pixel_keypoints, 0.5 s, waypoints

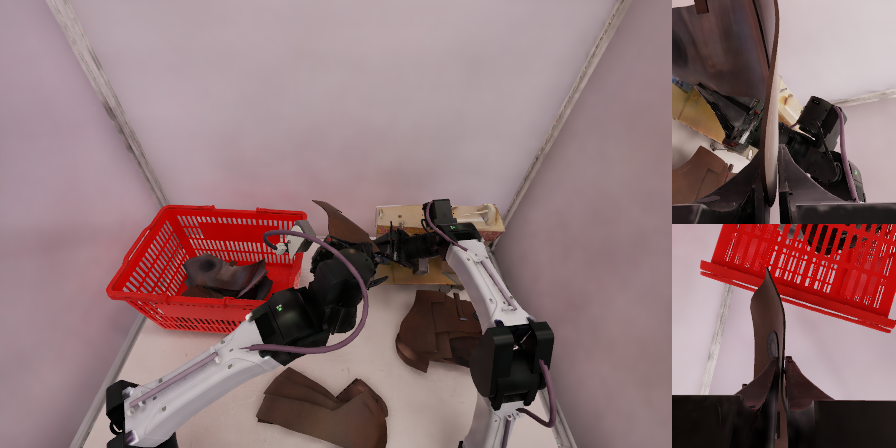R 84 63 788, -78 21 60, -11 88 -46, 2. L 49 40 600, 9 -58 81, 48 -69 -54, 2. Camera 878, 0 -71 -71

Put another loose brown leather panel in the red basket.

R577525499533526504532547495 L523602497527527500522536495
